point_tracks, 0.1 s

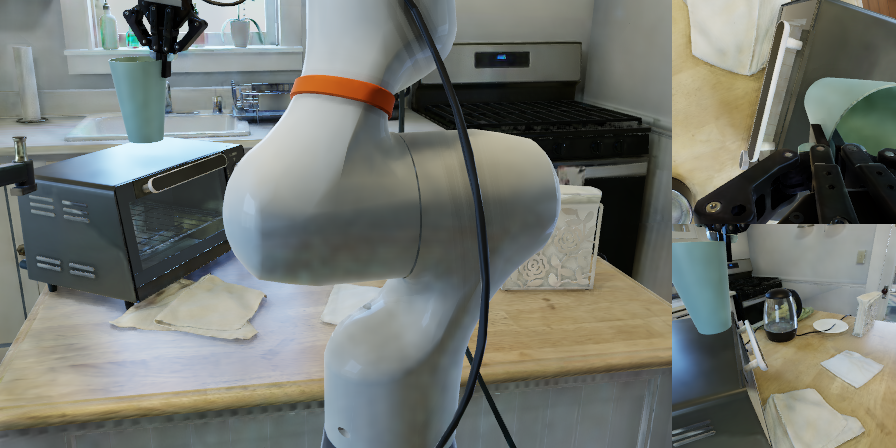R -269 -242 1070, -12 93 34, -98 -18 13, 3. Camera 468, 0 -95 -31
0: (166.4, -12.0, 1.029)
1: (170.5, 70.0, 1.068)
2: (156.3, 67.8, 1.072)

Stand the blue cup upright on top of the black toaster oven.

0: (150.1, 1.0, 1.049)
1: (152.5, 80.9, 1.087)
2: (140.6, 78.9, 1.089)
